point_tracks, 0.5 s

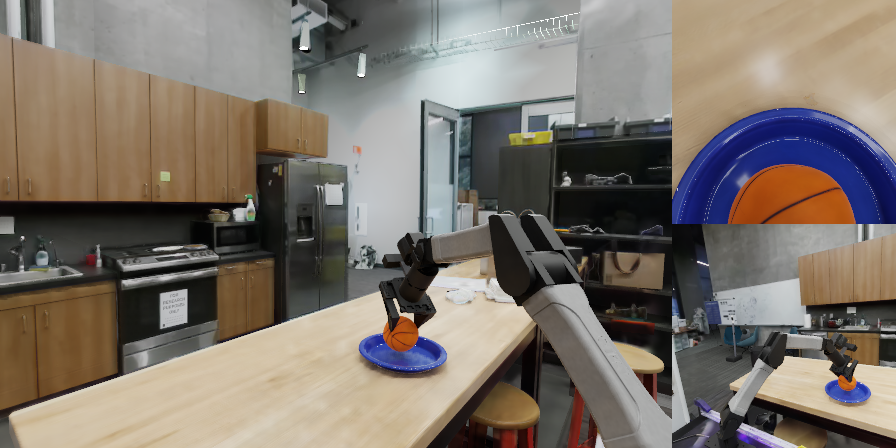R 171 261 893, -22 71 67, 95 -1 31, 66. Camera 406, 2 -100 -7
0: (421.9, 301.1, 0.813)
1: (388.4, 329.5, 0.880)
2: (418.8, 326.2, 0.907)

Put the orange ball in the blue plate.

0: (421.7, 306.6, 0.813)
1: (390.5, 334.4, 0.882)
2: (416.6, 331.4, 0.905)
